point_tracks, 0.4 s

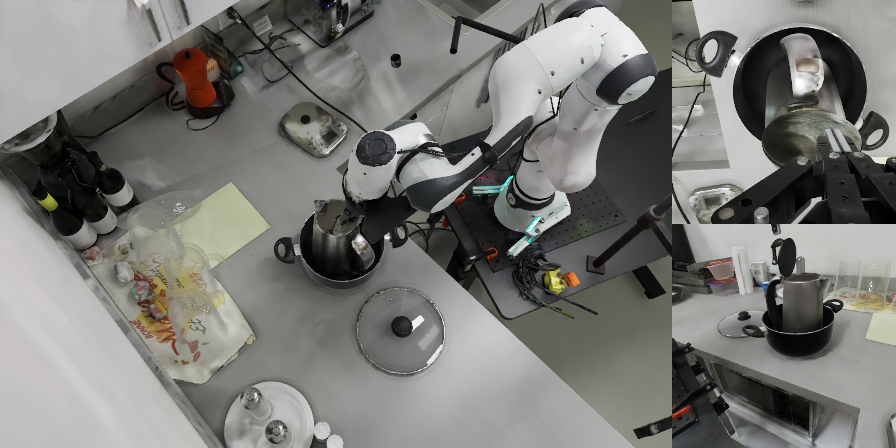R 48 -11 1236, -6 36 93, -79 56 -27, 0. Camera 1447, 0 -45 -89
0: (361.9, 198.6, 1.124)
1: (359.7, 216.9, 1.239)
2: (353.1, 221.7, 1.233)

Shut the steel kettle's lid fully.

0: (353.9, 193.8, 1.178)
1: (351.5, 211.5, 1.293)
2: (345.2, 216.0, 1.287)
